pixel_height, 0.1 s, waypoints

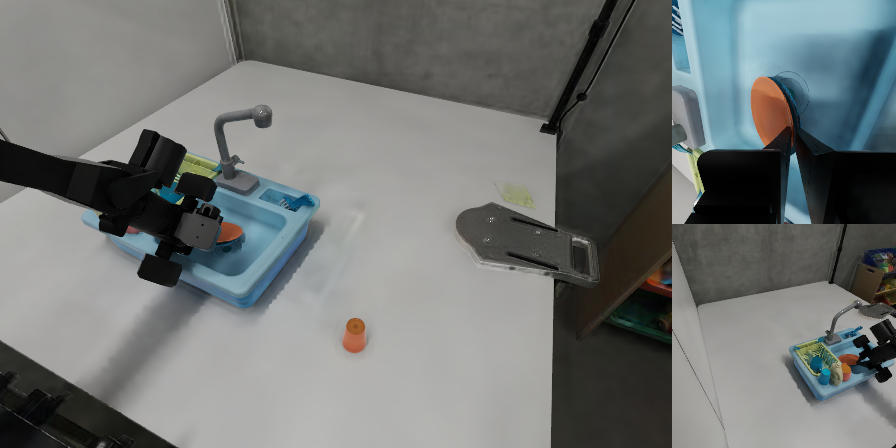R -244 486 442, 15 88 46, -29 48 -83, 2. Camera 576, 1 71 71, 100 -1 0

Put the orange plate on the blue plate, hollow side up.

R201248070474500509498
